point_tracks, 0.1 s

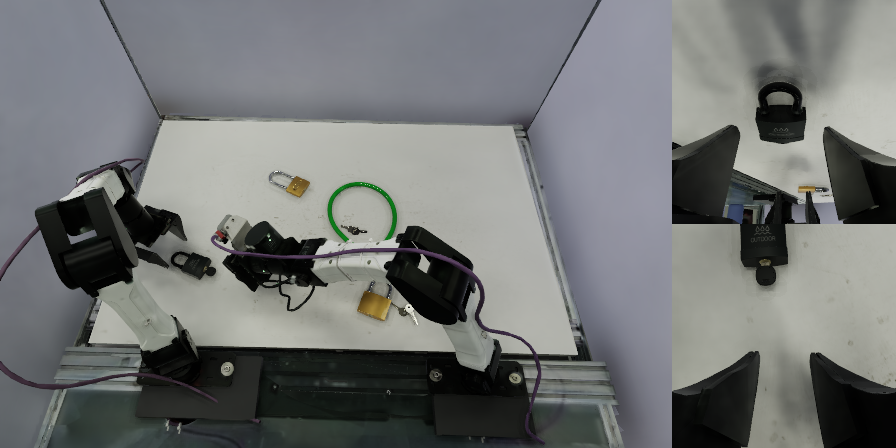R -211 99 935, -74 2 67, 43 -75 49, 43. L -403 64 989, 10 56 82, 38 -79 49, 76. Camera 925, -1 -53 -85
0: (278.2, 270.2, 0.855)
1: (237.1, 278.1, 0.920)
2: (251.8, 256.2, 0.951)
10: (147.3, 222.9, 0.890)
11: (182.0, 234.7, 1.012)
12: (159.2, 266.9, 0.966)

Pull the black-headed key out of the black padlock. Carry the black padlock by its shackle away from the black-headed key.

0: (264.0, 267.0, 0.856)
1: (223.5, 275.4, 0.920)
2: (237.4, 253.4, 0.949)
10: (147.3, 222.9, 0.890)
11: (182.1, 234.5, 1.013)
12: (159.1, 267.0, 0.966)
